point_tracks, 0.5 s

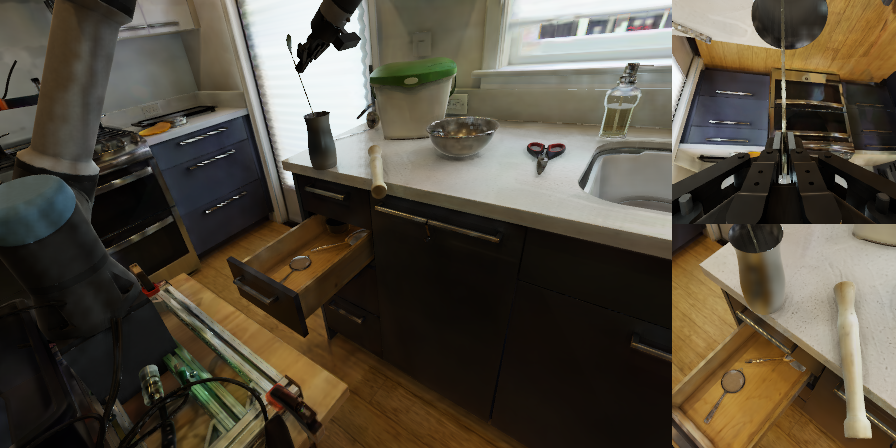R -95 -441 920, -56 44 71, -51 50 -70, 4. Camera 367, -14 -85 -51
0: (324.9, 28.8, 0.835)
1: (304.4, 65.0, 0.928)
2: (299.5, 66.3, 0.912)

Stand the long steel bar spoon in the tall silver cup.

0: (330.2, 45.8, 0.845)
1: (308.3, 78.9, 0.937)
2: (304.2, 80.2, 0.923)
